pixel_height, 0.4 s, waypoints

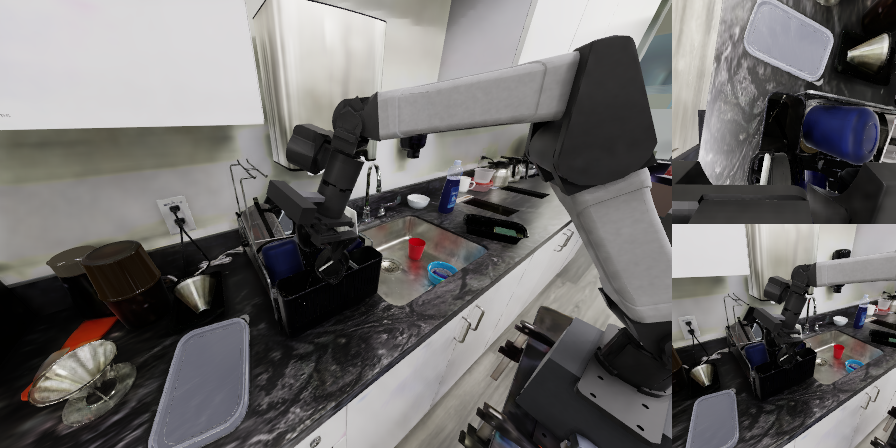R -20 251 368, -36 93 -5, -64 -21 74, 54. Camera 620, -1 47 88, 100 1 0

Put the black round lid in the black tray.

R329255354499500498499
